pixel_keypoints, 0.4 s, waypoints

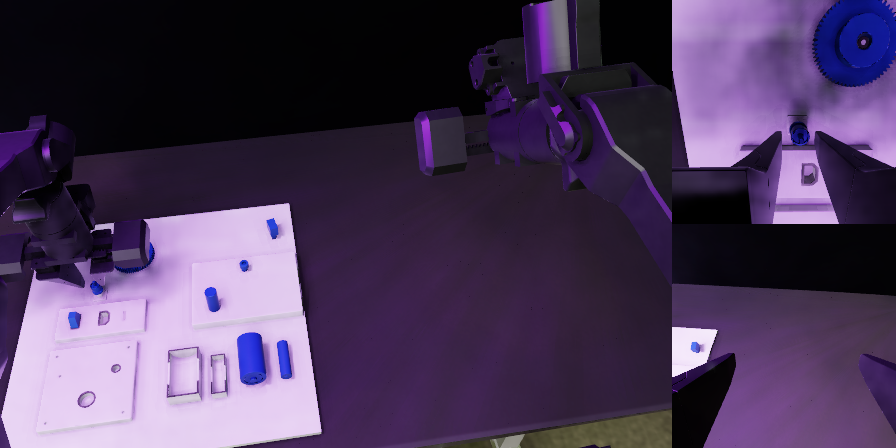R 160 -101 659, -18 -14 97, 97 -16 15, 85. L -335 77 816, -1 60 80, 99 -12 10, 23. Camera 706, 0 -67 -75

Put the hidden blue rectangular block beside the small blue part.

R697363500 L230487482280562486244569485
